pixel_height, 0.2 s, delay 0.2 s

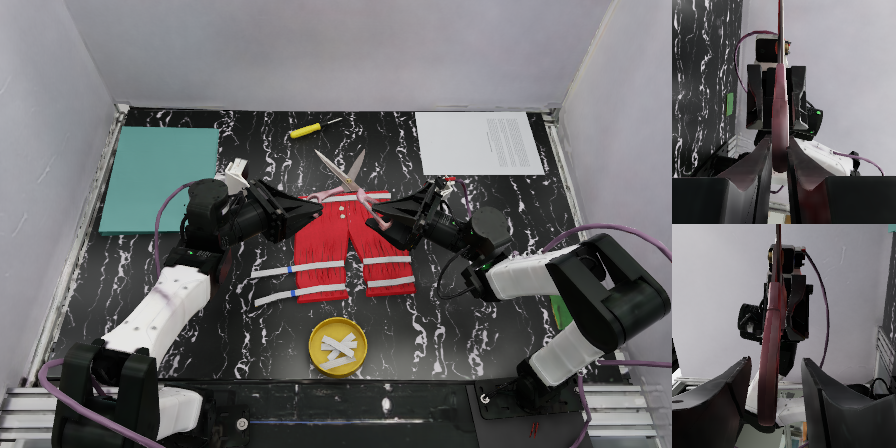R 88 723 470, -89 -12 44, -18 98 -9, 39. L -27 704 469, 78 17 60, 13 -98 11, 9. Camera 945, 2 85 53, 100 -2 0

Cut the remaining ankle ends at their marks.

R382216219499498500495 L312208241500500500491
